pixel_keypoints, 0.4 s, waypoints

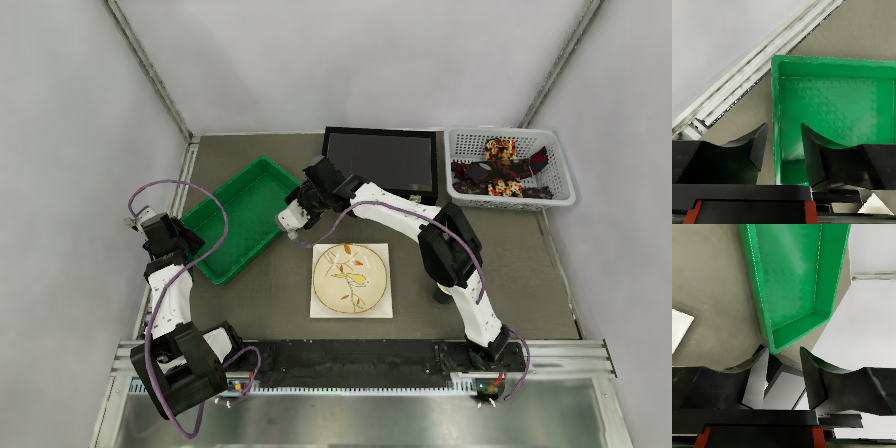R -90 -64 990, -63 14 76, -53 -79 -30, 48. L -399 59 953, -41 -20 89, 67 -72 15, 49. Camera 958, -4 -49 -87

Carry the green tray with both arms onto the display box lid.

R490461515473492511459467517 L350553501357518501335550496
